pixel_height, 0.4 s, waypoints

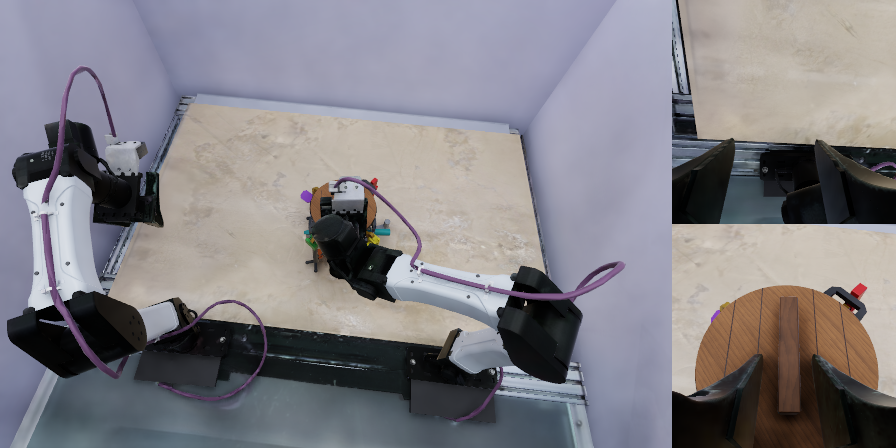R 31 670 400, 0 25 97, 100 -4 1, 40. L -390 656 357, 5 93 36, 100 -4 -1, 67. Camera 864, 2 88 47, 100 -2 0

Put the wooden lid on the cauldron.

R348217219496501497501 L143219208
